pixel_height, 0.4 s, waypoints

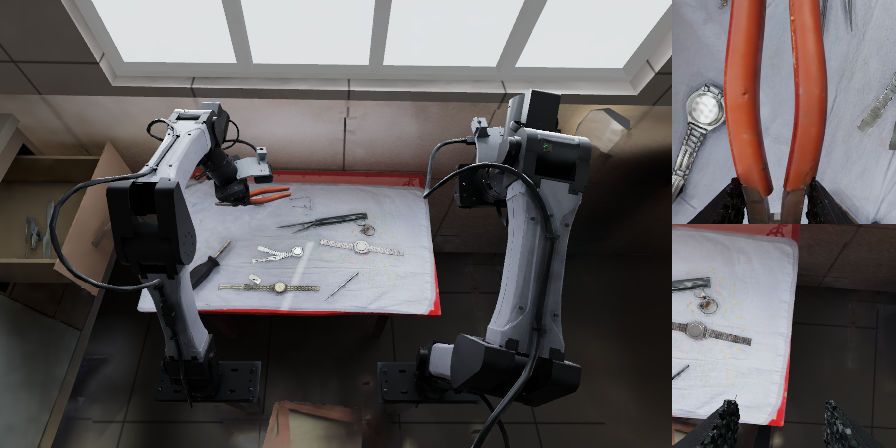R 246 541 389, -2 90 44, 100 0 3, 43. L -210 742 517, 24 97 3, 25 -3 -97, 32. Camera 856, 1 86 51, 100 -1 0

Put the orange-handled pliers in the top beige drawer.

R469194314500501501501 L187190183512436512468
